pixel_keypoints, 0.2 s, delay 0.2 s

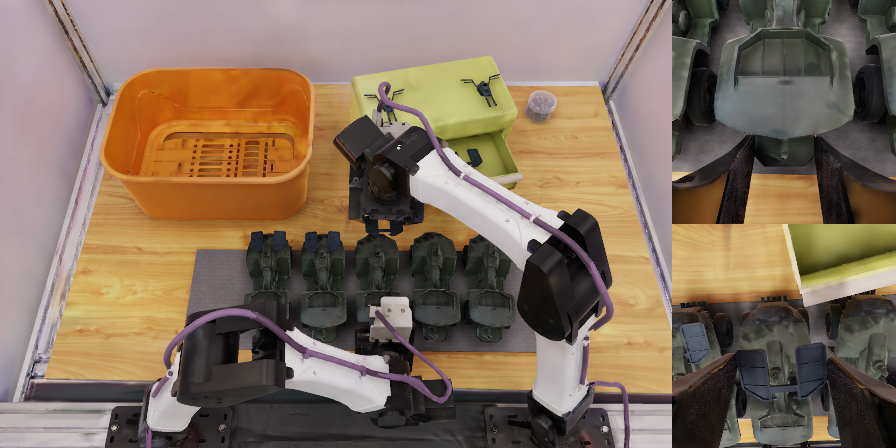R 83 -14 963, 4 9 100, 100 5 -5, 64. L 75 189 967, -1 -57 82, 100 0 0, 42. Camera 969, -1 -51 -86

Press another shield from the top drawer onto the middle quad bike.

R543485515523490514562494513 L549748500557664500529664500
